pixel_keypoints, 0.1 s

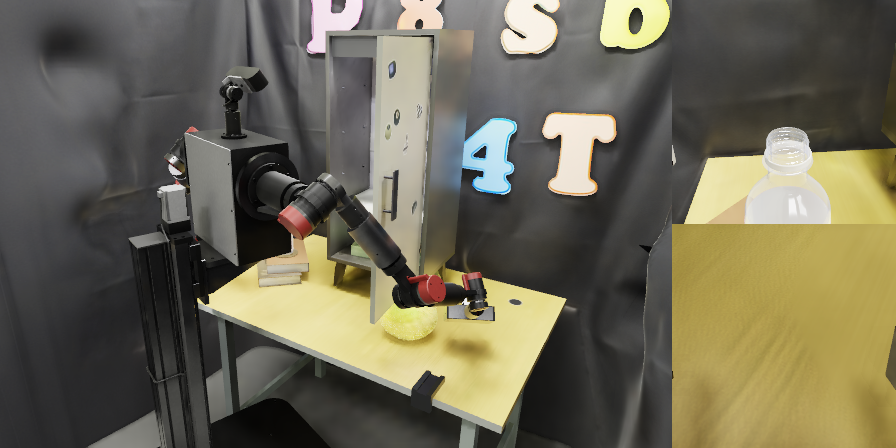R 415 308 1623, 10 29 95, 99 3 -11, 69. L -257 -83 1921, 63 -27 73, 78 22 -59, 70. Camera 902, 0 -94 -34

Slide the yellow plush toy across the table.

R629640504608645504639648502 L410479500441471502427465498
